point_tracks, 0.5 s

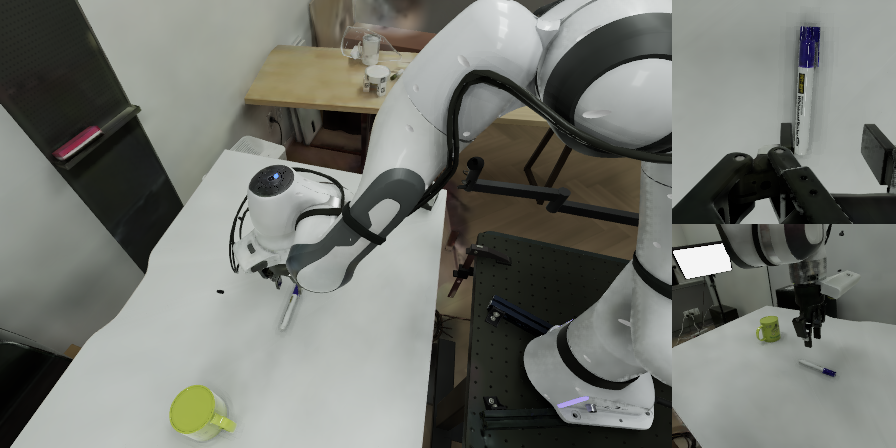R -105 142 797, -2 61 80, 97 20 -12, 45. Camera 830, 0 -62 -78
0: (285.0, 258.5, 0.702)
1: (276.5, 283.0, 0.801)
2: (303.8, 289.3, 0.793)

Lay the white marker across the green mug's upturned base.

0: (281.5, 257.0, 0.712)
1: (274.9, 282.2, 0.811)
2: (301.2, 289.0, 0.800)
